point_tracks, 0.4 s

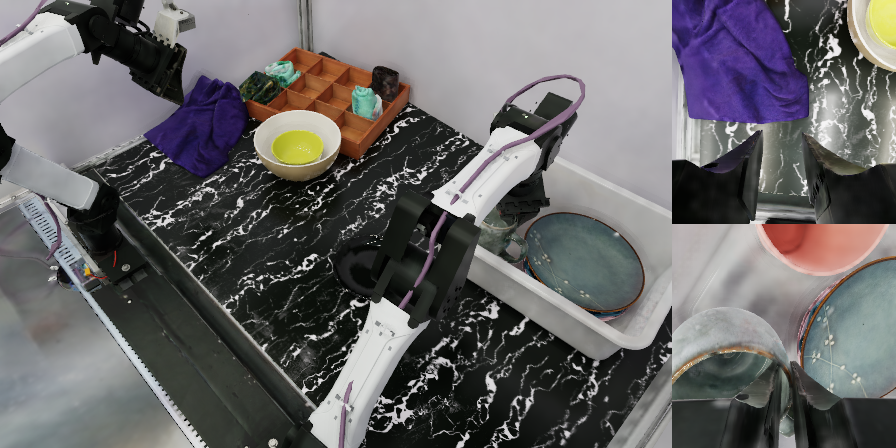R 309 -11 912, 20 27 94, 98 -9 -18, 6. L -320 -260 1044, 44 11 89, 76 49 -43, 30. Camera 823, 0 -65 -76
0: (523.9, 194.9, 0.799)
1: (506.6, 218.2, 0.914)
2: (522.2, 216.9, 0.910)
10: (126.8, 70.4, 0.937)
11: (182.7, 97.8, 1.033)
12: (166.8, 88.0, 1.055)

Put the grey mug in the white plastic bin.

0: (525.4, 194.7, 0.803)
1: (512.1, 209.4, 0.921)
2: (524.0, 207.1, 0.917)
10: (126.8, 70.4, 0.936)
11: (182.6, 97.7, 1.033)
12: (166.9, 88.0, 1.054)
